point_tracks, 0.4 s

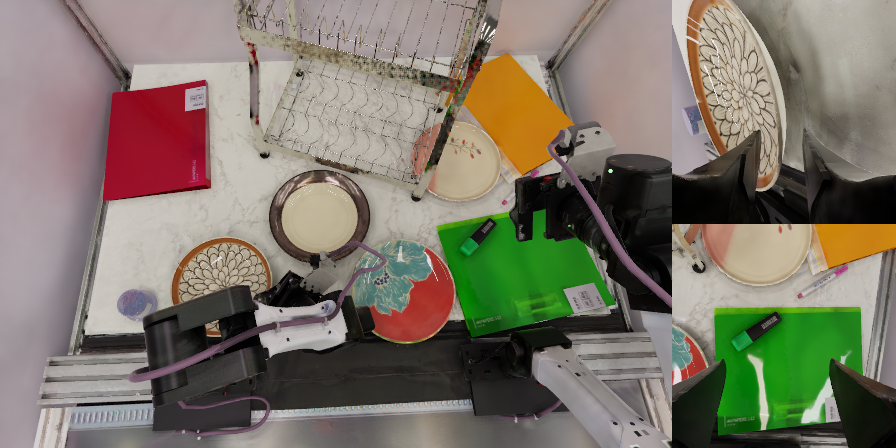R 334 -29 614, -4 -45 89, 98 -21 -6, 84. L -140 153 772, -55 -35 76, 61 44 65, 32. Camera 815, 1 -35 -94
0: (588.5, 242.3, 0.507)
1: (509.5, 213.0, 0.618)
2: (574.0, 199.3, 0.611)
10: (294.7, 332.7, 0.682)
11: (276.3, 303.0, 0.789)
12: (257.5, 295.0, 0.755)

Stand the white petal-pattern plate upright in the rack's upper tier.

0: (588.6, 242.3, 0.507)
1: (509.6, 212.9, 0.618)
2: (574.1, 199.2, 0.611)
10: (287.9, 330.4, 0.698)
11: (270.0, 300.4, 0.803)
12: (254.1, 293.5, 0.774)
